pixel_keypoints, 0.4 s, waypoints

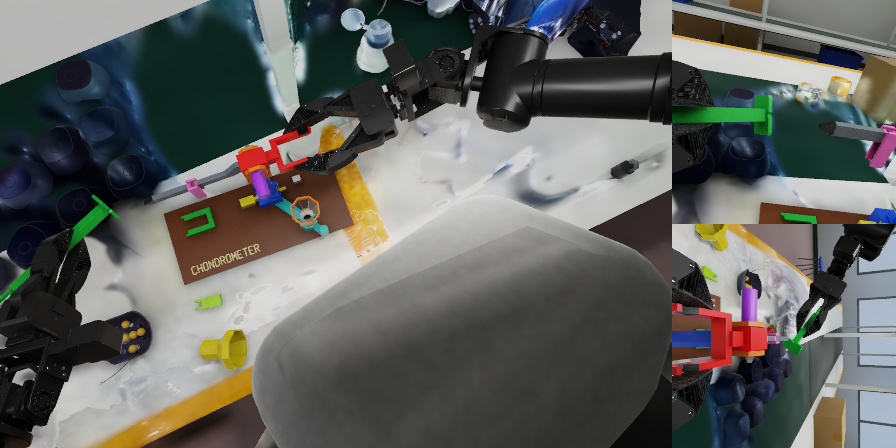R -67 -116 698, -91 38 19, -34 -92 19, 53. L -402 22 676, -6 -78 63, 32 58 75, 14. Camera 873, 0 -20 -98

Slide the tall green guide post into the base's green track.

R527342500462404506455377494 L246609533286537549285523571
